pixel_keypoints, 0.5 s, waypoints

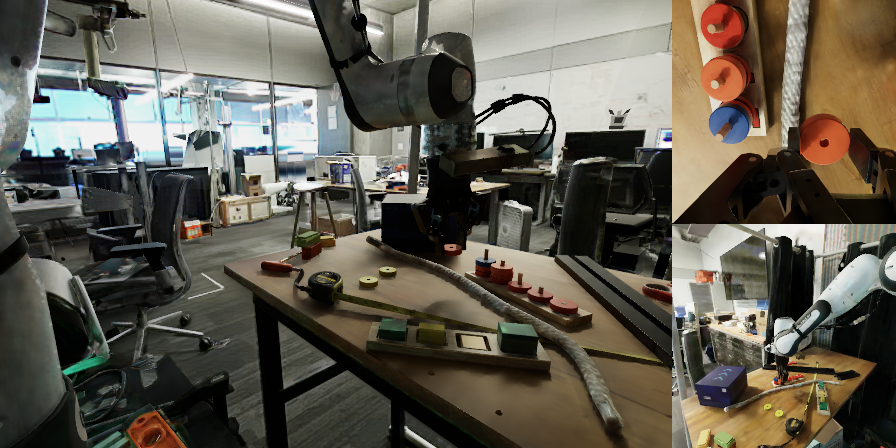R 210 40 642, 12 96 25, -96 18 -23, 36. Camera 259, -2 -98 -21

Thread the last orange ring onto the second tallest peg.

R651429481655527479645529489
